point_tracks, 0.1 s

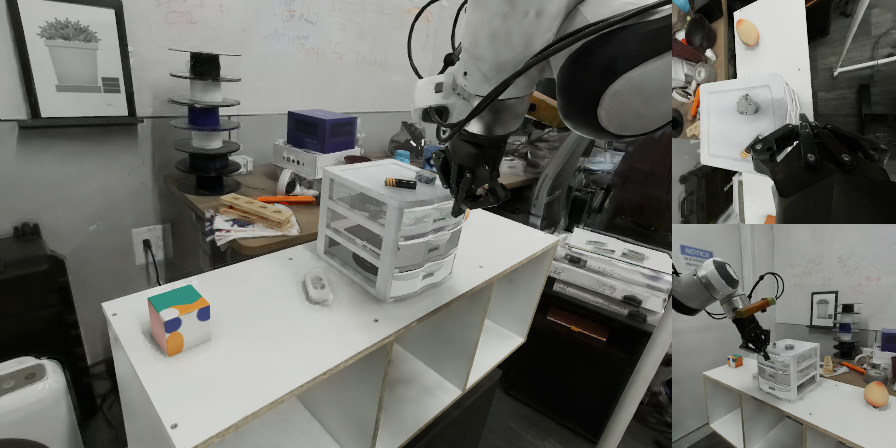R 188 -23 606, 6 64 77, 54 62 -56, 0. Camera 365, 9 -91 -40
0: (475.7, 146.9, 0.514)
1: (454.6, 205.0, 0.612)
2: (464.0, 212.9, 0.601)

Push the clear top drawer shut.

0: (477.9, 145.4, 0.512)
1: (456.3, 203.7, 0.610)
2: (465.8, 211.6, 0.598)
